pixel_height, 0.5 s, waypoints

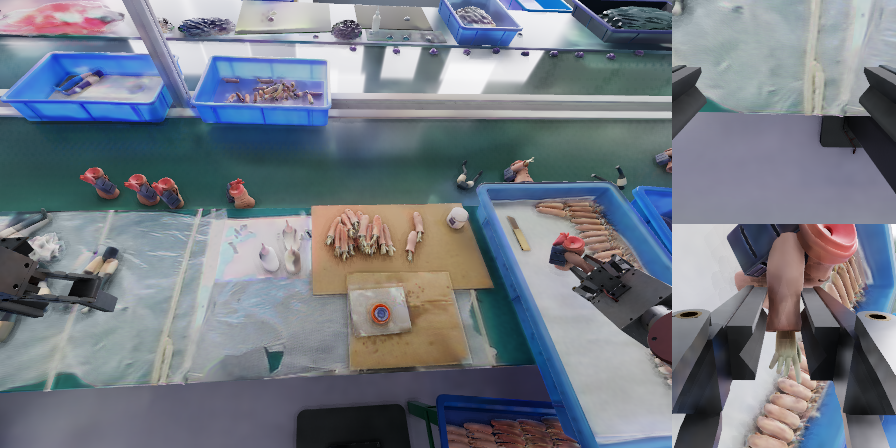R 518 481 215, 37 65 66, 48 -74 47, 18. L -352 412 106, 2 100 3, 100 -3 8, 82. Camera 563, 4 85 53, 100 -4 0

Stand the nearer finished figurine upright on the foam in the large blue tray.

R585269076516511514482
